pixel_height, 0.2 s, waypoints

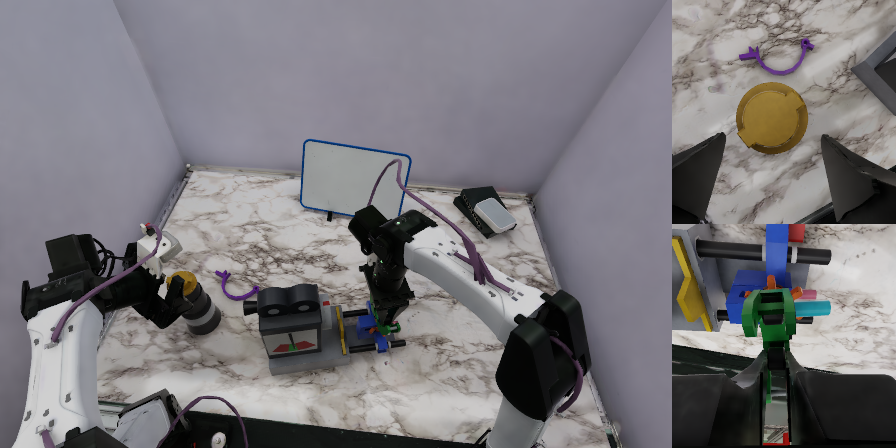R 123 674 311, 0 100 5, 97 -1 24, 15. L -306 637 337, 45 64 63, 81 0 -59, 87. Camera 810, 2 78 63, 100 -3 0

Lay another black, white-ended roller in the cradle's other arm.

R385314137502500501485 L174291172
